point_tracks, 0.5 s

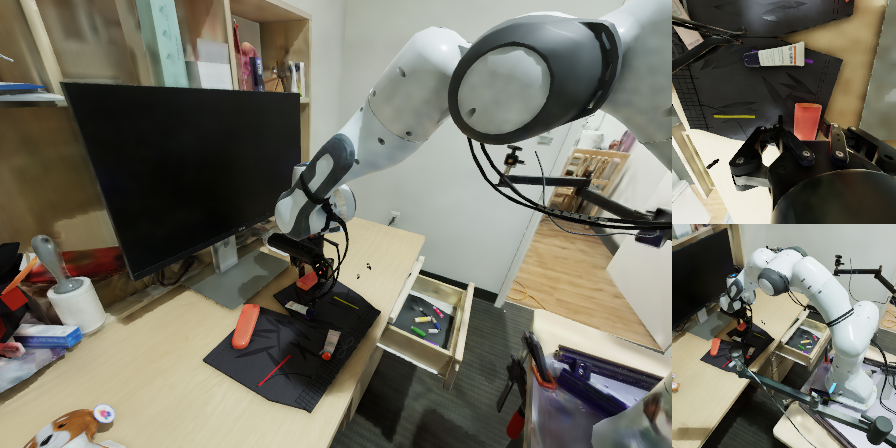R -73 166 779, -3 89 45, -84 -26 47, 63. Camera 526, 6 -89 -45
0: (310.6, 245.5, 0.725)
1: (322.7, 286.2, 0.759)
2: (299.9, 275.8, 0.798)

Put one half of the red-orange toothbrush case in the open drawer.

0: (309.1, 241.5, 0.723)
1: (311.6, 278.3, 0.772)
2: (305.8, 275.6, 0.782)
